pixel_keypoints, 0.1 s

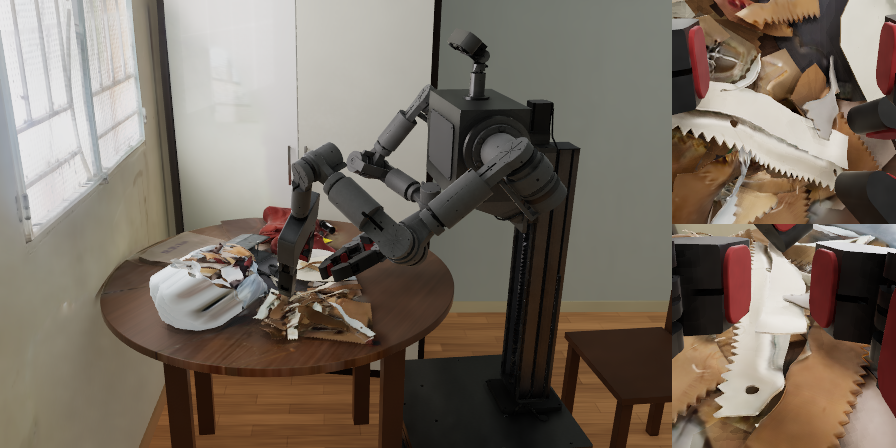R -18 143 1975, -72 40 -56, -62 -4 78, 43. L -115 140 1923, -9 57 82, 39 -74 55, 106. Camera 880, 0 -94 -34

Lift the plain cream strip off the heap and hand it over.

R523548498502576496486573501 L461540500
